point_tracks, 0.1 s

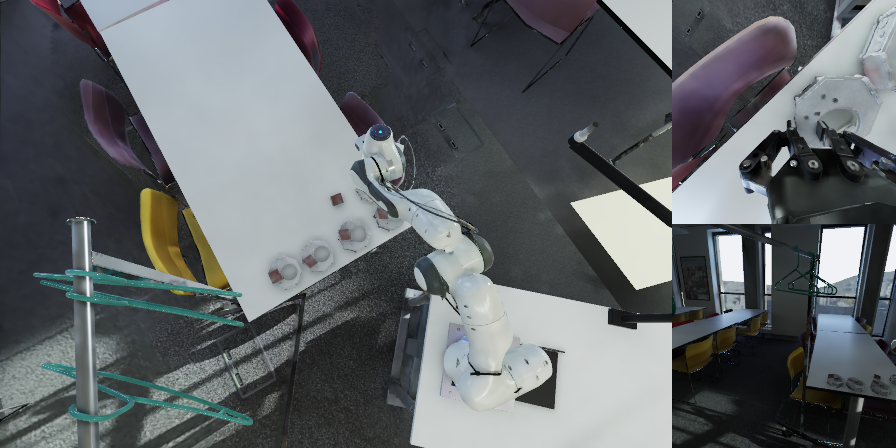R 133 -193 1513, -2 28 96, -21 94 -28, 36. Camera 1442, 0 -26 -97
0: (372.1, 163.2, 1.398)
1: (370.2, 169.9, 1.521)
2: (367.6, 182.4, 1.505)

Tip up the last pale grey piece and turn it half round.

0: (378.8, 160.9, 1.383)
1: (376.9, 172.0, 1.500)
2: (373.5, 175.5, 1.496)
